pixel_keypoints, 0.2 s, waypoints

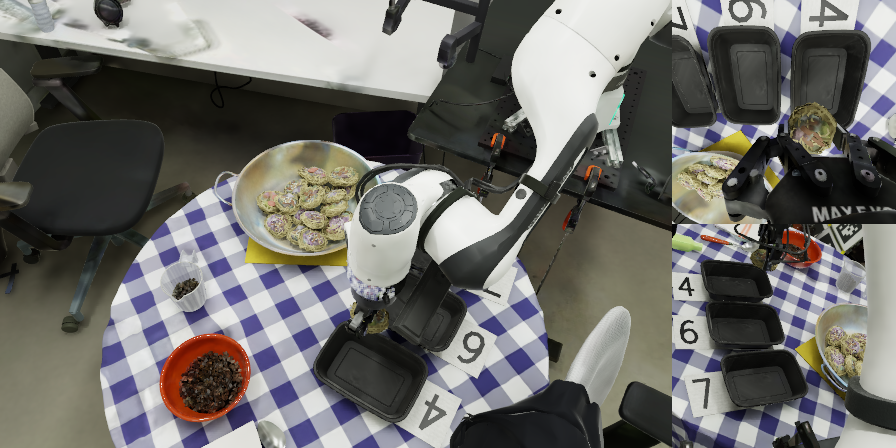R 58 163 885, -1 54 84, -53 71 -46, 56. Camera 958, 0 -60 -80

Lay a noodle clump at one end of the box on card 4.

R555650486554673479544699499
